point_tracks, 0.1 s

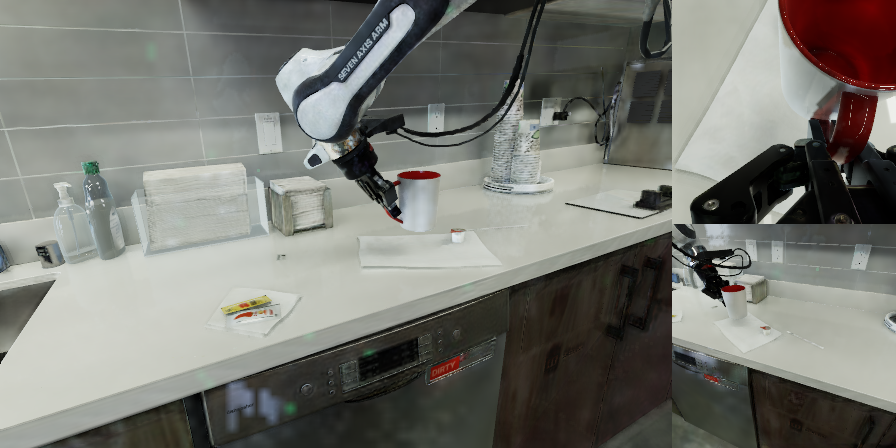R 118 -29 738, 58 69 43, 35 27 -90, 12. Camera 314, -5 -95 -31
0: (361.1, 166.3, 0.686)
1: (388.9, 208.5, 0.752)
2: (396.4, 212.0, 0.723)

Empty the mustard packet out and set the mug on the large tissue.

0: (361.9, 185.1, 0.696)
1: (390.3, 225.9, 0.757)
2: (395.0, 228.6, 0.739)
